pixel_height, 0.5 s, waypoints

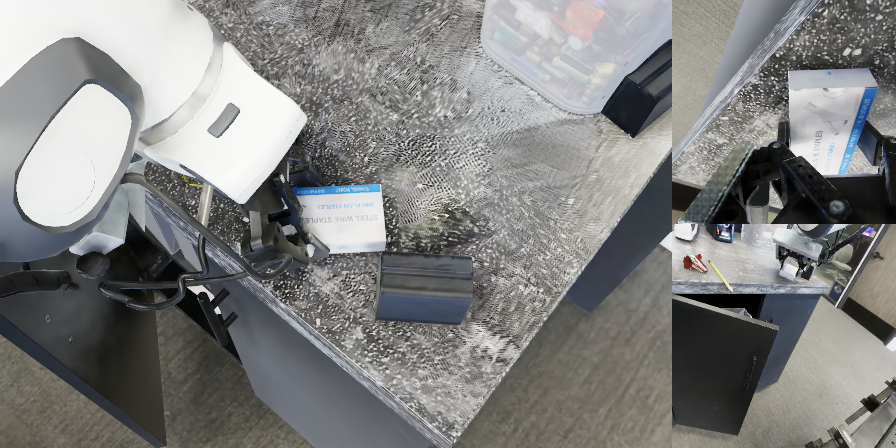R -16 512 269, 41 91 2, -4 -1 100, 55. Camera 535, 1 89 46, 100 -1 0

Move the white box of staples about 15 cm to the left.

R209131058499495501459
